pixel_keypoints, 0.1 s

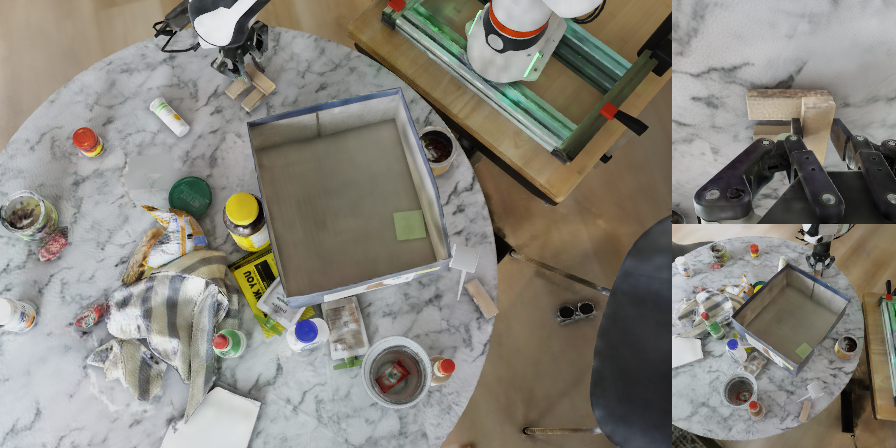R -171 -309 1324, 20 44 87, 68 -70 20, 33. Camera 1223, 0 -27 -96

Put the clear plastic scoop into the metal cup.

R397210492408283493424261492
